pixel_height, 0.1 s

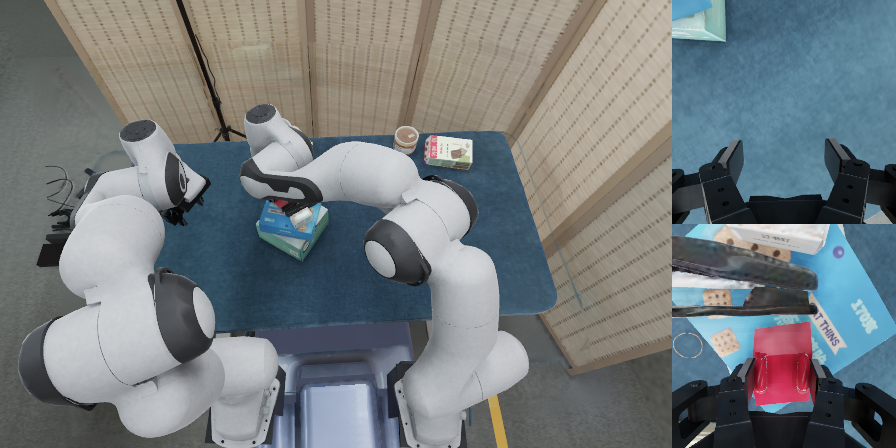R -167 1001 619, -1 100 -2, -75 -2 -66, 40. L -384 933 518, 0 100 0, -47 0 -88, 62. Camera 1168, 1 89 46, 100 -1 0

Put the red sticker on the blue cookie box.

R276191167502501499460 L191211235500500500501
